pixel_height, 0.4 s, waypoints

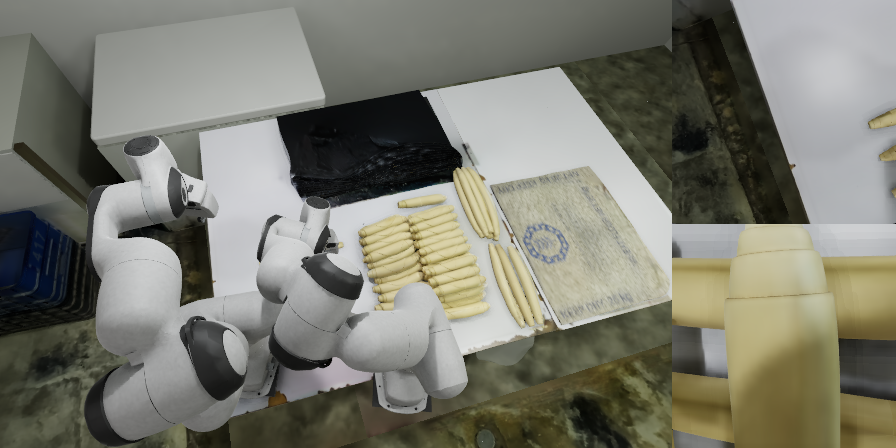R -77 1159 444, -16 93 -32, 94 24 25, 40. L -390 872 472, -3 100 -4, 99 3 -10, 78. Camera 1209, 2 89 46, 100 -2 0

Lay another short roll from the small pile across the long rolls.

R306262066500500500501 L184216337
